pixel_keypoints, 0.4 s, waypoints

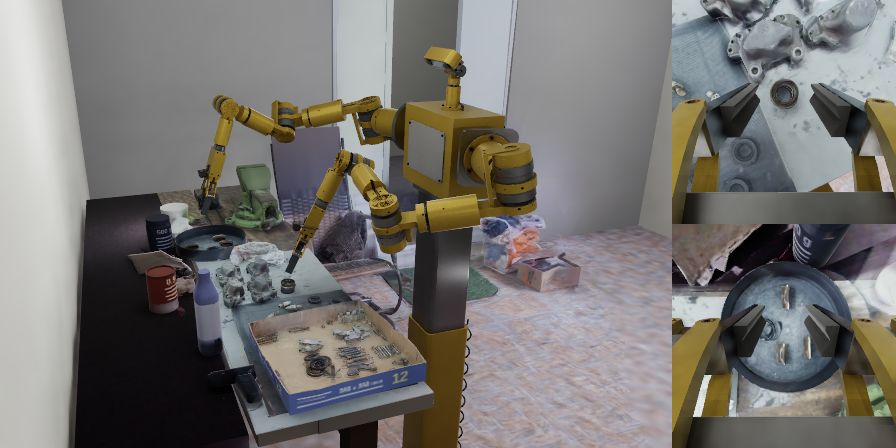R -478 -53 2228, -29 93 23, -35 -32 88, 43. L -139 129 1924, -42 84 35, 9 -34 93, 55. Camera 869, 0 -94 -34

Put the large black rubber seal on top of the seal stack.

R377431500370483498367473502 L473501495458539499455557492
